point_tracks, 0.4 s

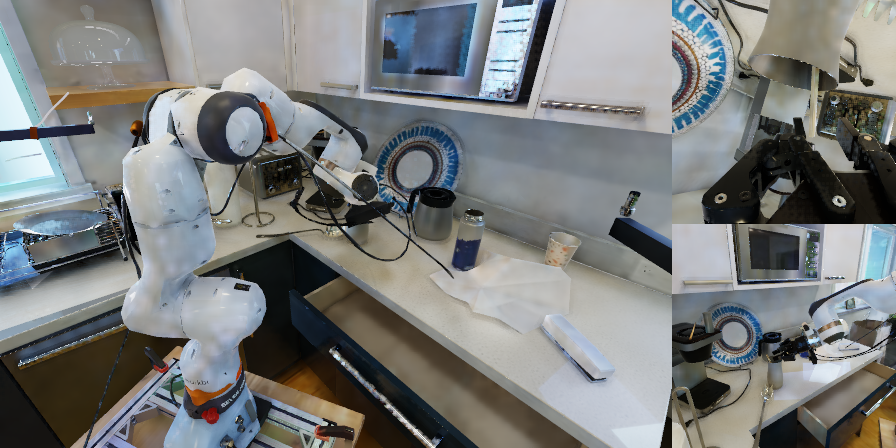R 46 -112 1112, -8 -6 100, -94 33 -5, 36. Camera 626, 0 -88 -47
0: (353.2, 191.2, 0.993)
1: (356.1, 190.2, 1.114)
2: (341.4, 195.3, 1.111)

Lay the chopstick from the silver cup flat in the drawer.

0: (353.1, 191.7, 1.018)
1: (355.7, 190.5, 1.139)
2: (341.4, 195.5, 1.136)
